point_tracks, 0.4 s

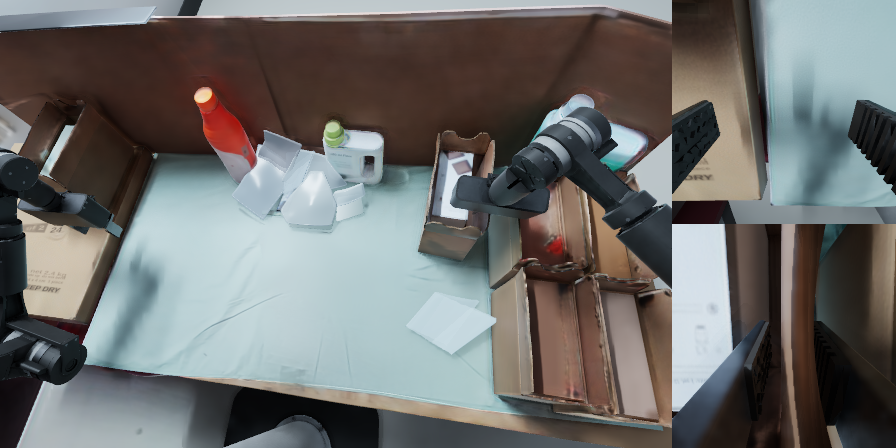R 302 -30 735, 17 15 98, 96 18 -19, 21. L -559 13 846, 10 42 90, 99 7 -15, 80. Camera 827, -10 -42 -90
0: (498.7, 196.3, 0.618)
1: (472.3, 207.5, 0.739)
2: (492.9, 211.0, 0.731)
10: (59.4, 206.1, 0.738)
11: (118.9, 231.3, 0.839)
12: (81.4, 228.1, 0.853)

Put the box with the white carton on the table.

0: (498.1, 196.9, 0.620)
1: (476.9, 208.7, 0.739)
2: (486.9, 210.4, 0.735)
